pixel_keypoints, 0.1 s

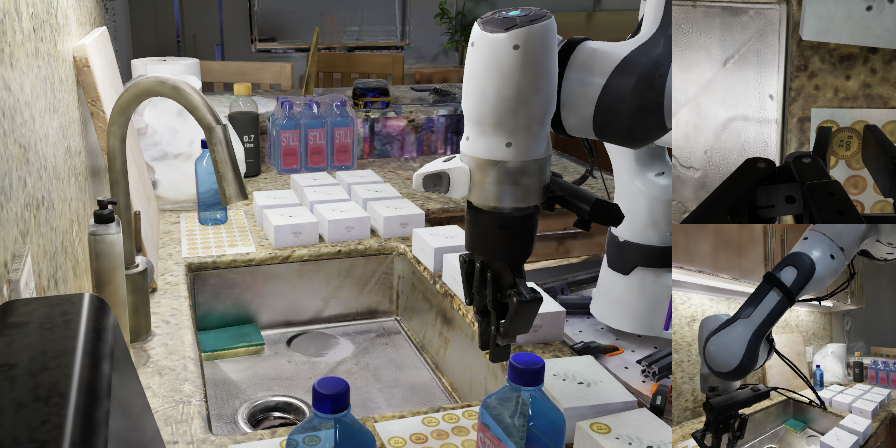R 171 131 783, 2 94 33, 28 31 -91, 18. Camera 459, 0 -95 -32

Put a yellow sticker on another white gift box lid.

R718518531702662522714678534
